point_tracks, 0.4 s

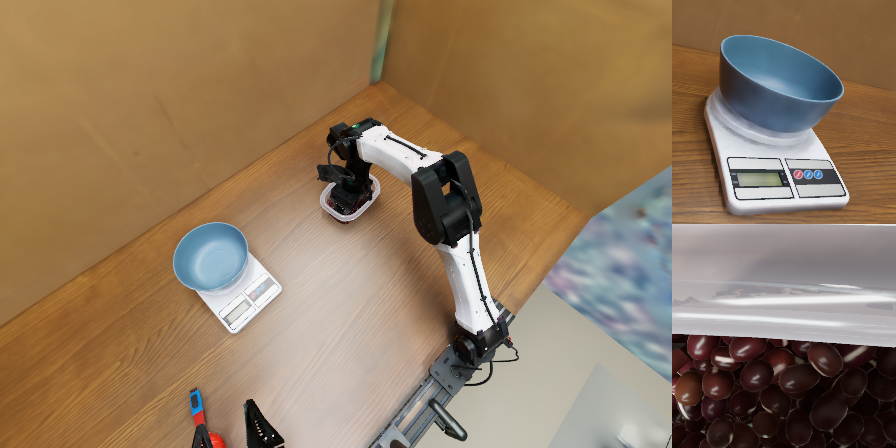R 27 -45 848, -14 58 80, 58 -61 54, 45. L -174 313 493, -37 -78 51, 86 -49 -12, 89. Camera 766, 1 -47 -88
0: (354.3, 176.6, 0.752)
1: (339.1, 214.7, 0.831)
2: (352.5, 200.8, 0.866)
10: (242.7, 516.6, 0.432)
11: (254.5, 407.2, 0.486)
12: (198.1, 435.7, 0.500)

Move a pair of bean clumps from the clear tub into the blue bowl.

0: (352.8, 179.3, 0.758)
1: (339.3, 216.0, 0.839)
2: (351.2, 203.8, 0.870)
10: (242.7, 516.7, 0.432)
11: (254.5, 407.2, 0.486)
12: (198.1, 435.7, 0.500)
